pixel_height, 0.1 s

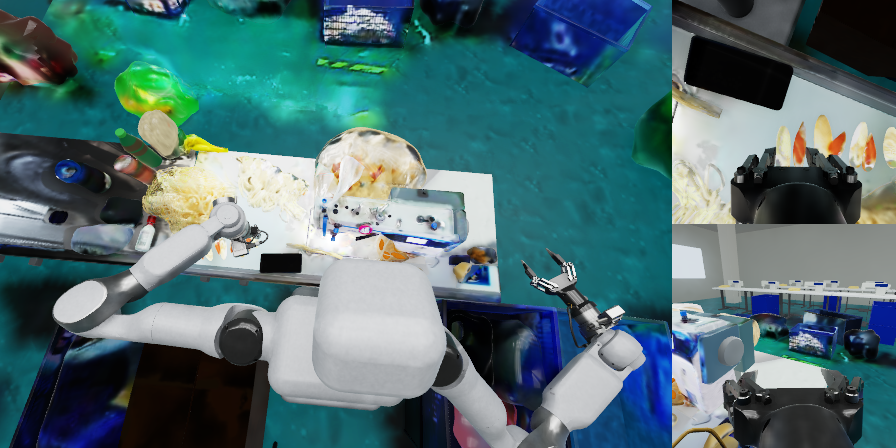R 611 940 217, -39 26 88, 91 -1 41, 88. L -291 1103 313, -3 100 9, -96 0 -29, 39. Camera 1155, 1 95 32, 100 -1 0

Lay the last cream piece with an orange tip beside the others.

L252245025499500500488
